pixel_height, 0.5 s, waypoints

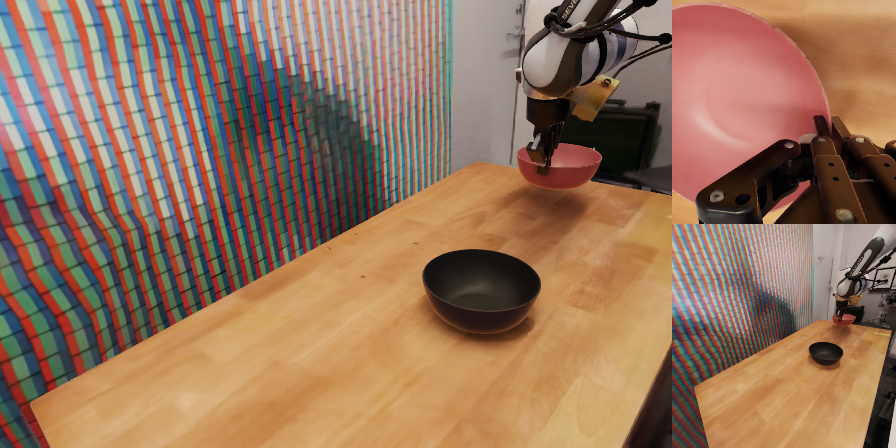R 407 339 896, 13 97 18, -66 22 -72, 4. Camera 450, -4 43 90, 100 9 0

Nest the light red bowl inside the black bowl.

R518179159498500499496
